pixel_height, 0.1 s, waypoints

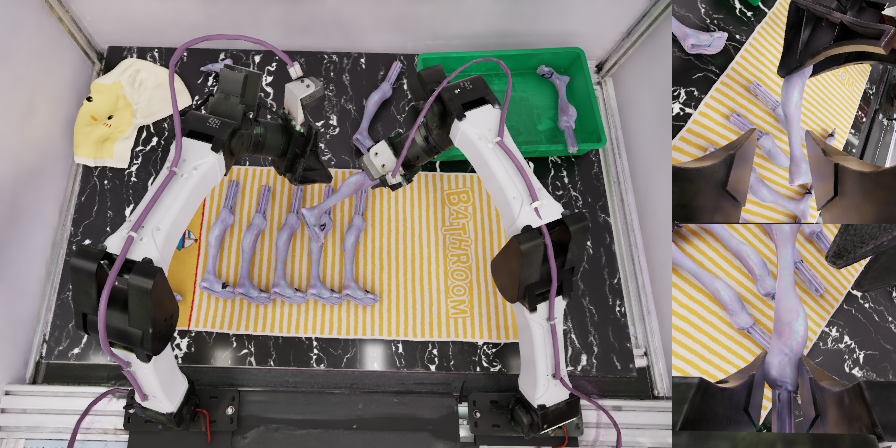R 70 782 341, -73 63 -27, -54 -28 79, 30. L -21 742 342, 84 53 12, 43 -50 -75, 50. Camera 911, 1 95 31, 100 -1 0

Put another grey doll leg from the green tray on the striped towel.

R368178136497501504470 L322172167495503497501
